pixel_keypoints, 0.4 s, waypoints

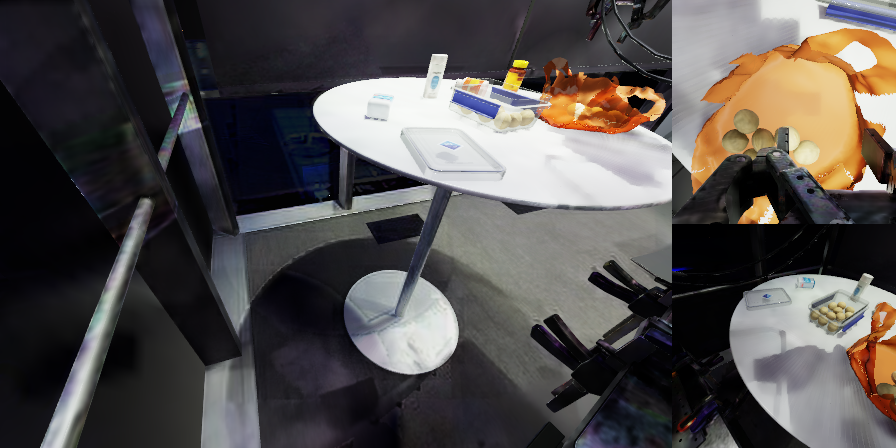R 627 -433 622, -11 81 58, -55 -54 64, 57. Camera 226, 4 -77 -64

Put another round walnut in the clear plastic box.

R833140509813239506771234500
